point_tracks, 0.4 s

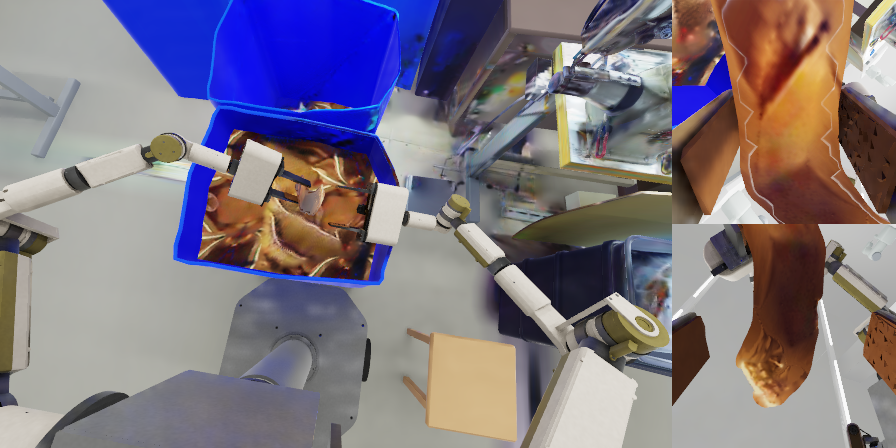R 5 -43 669, -95 -15 -27, -20 97 14, 84. L -91 -85 720, 86 28 42, 48 -71 -51, 49. Camera 816, 0 -27 -96
0: (382.6, 214.4, 0.701)
1: (342.2, 185.2, 0.662)
2: (333.8, 227.1, 0.676)
10: (256.3, 175.3, 0.669)
11: (307.0, 181.2, 0.702)
12: (296.0, 201.6, 0.737)

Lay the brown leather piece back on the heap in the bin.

0: (405.4, 215.0, 0.690)
1: (365.7, 185.2, 0.652)
2: (356.5, 227.6, 0.666)
10: (241.3, 164.2, 0.684)
11: (282.7, 177.4, 0.771)
12: (267.8, 191.6, 0.787)
